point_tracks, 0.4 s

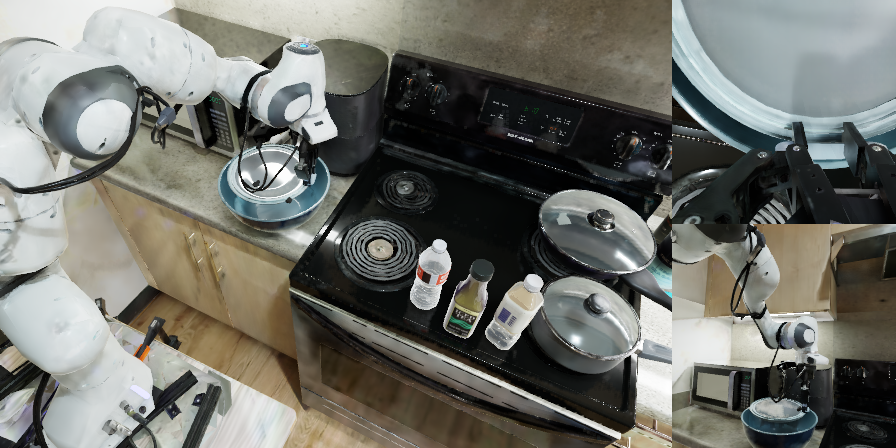R -69 -118 1108, -2 66 75, 24 -73 64, 31. Camera 853, 1 -66 -75
0: (307.2, 139.2, 1.018)
1: (305.8, 184.1, 1.092)
2: (311.4, 170.9, 1.124)

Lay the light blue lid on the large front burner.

0: (329.8, 141.6, 1.005)
1: (329.2, 183.1, 1.087)
2: (330.0, 177.6, 1.101)
